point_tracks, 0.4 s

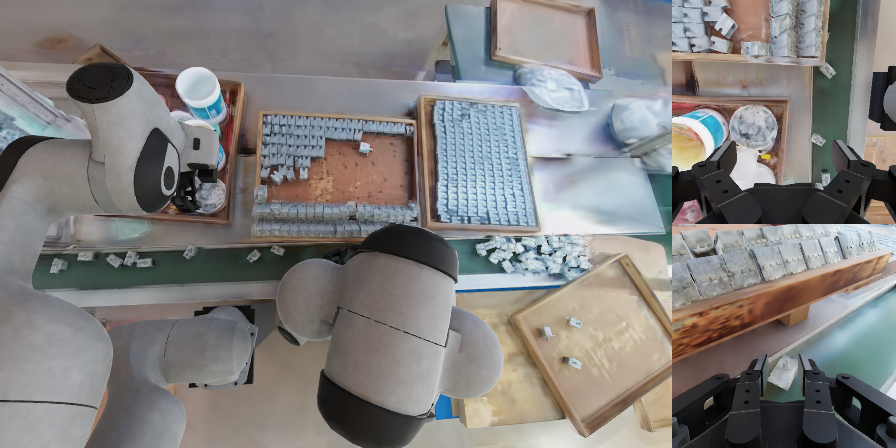R 53 94 927, 50 -51 70, 79 60 -13, 28. L -302 -83 657, -10 25 96, 4 97 -24, 85. Camera 960, 10 -24 -96
0: (333.3, 279.4, 0.843)
1: (346.9, 249.8, 0.930)
2: (359.2, 259.3, 0.924)
10: (175.5, 161.8, 0.542)
11: (196.4, 209.1, 0.645)
12: (199.8, 164.2, 0.670)

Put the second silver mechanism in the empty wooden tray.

0: (337.1, 274.8, 0.862)
1: (350.8, 246.6, 0.949)
2: (362.8, 256.1, 0.942)
